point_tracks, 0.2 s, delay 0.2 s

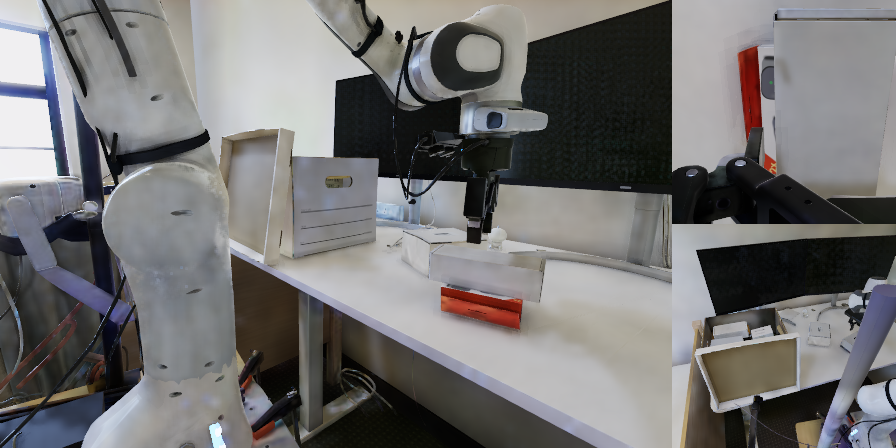R 245 23 557, 0 98 19, 56 -16 81, 87. Camera 253, 0 -98 -19
0: (485.7, 166.3, 0.534)
1: (472.5, 244.1, 0.513)
2: (485.1, 232.0, 0.600)

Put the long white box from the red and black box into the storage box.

0: (491.8, 174.3, 0.530)
1: (478.7, 253.0, 0.510)
2: (490.5, 239.5, 0.597)
